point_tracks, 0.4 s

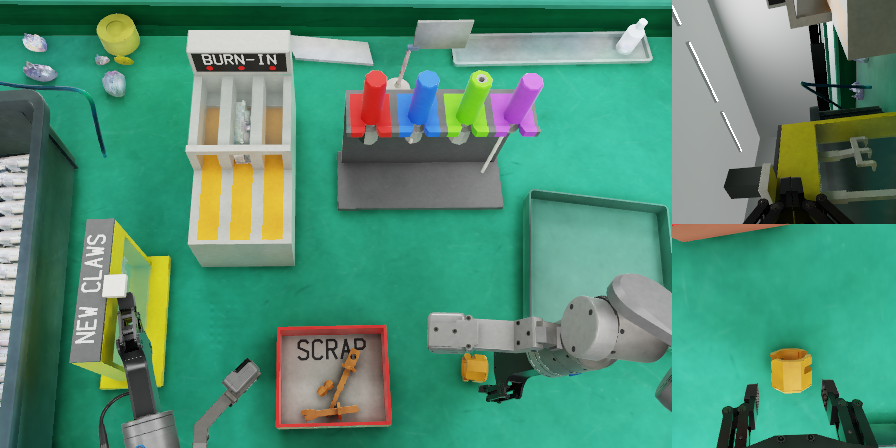R 202 191 773, -23 35 91, 9 -92 38, 52. L -250 89 690, -27 -93 23, -17 28 94, 0. Camera 838, 2 -38 -93
0: (536.3, 353.5, 0.664)
1: (487.5, 394.2, 0.759)
2: (487.0, 339.8, 0.786)
10: (145.7, 399.5, 0.662)
11: (127.8, 299.8, 0.699)
12: (124.9, 297.1, 0.680)

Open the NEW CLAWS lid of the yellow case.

0: (536.1, 353.7, 0.664)
1: (487.4, 394.3, 0.759)
2: (486.9, 339.8, 0.786)
10: (139.8, 389.0, 0.639)
11: (119.5, 287.0, 0.676)
12: (112.6, 284.9, 0.656)
